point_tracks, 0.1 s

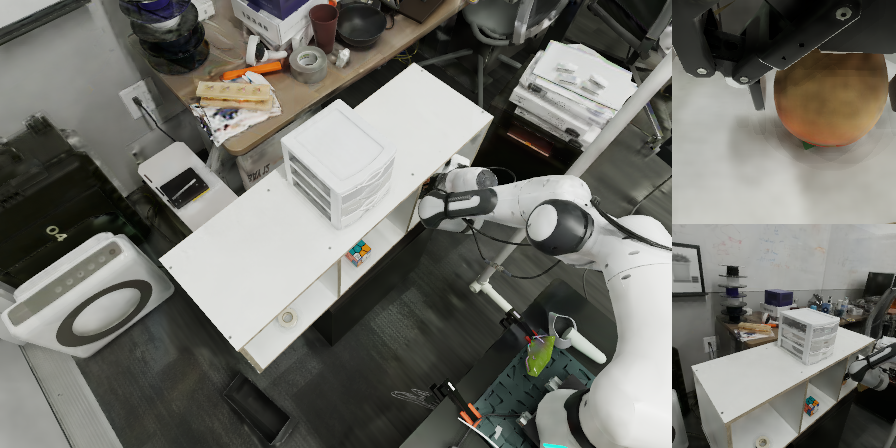R 274 -124 1446, -32 -5 95, 84 -48 26, 88. Camera 959, 0 -45 -89
0: (439.2, 185.2, 1.333)
1: (406.3, 193.8, 1.432)
2: (432.3, 178.9, 1.460)

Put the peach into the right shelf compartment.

0: (439.5, 184.9, 1.331)
1: (406.7, 193.6, 1.431)
2: (432.7, 178.5, 1.459)
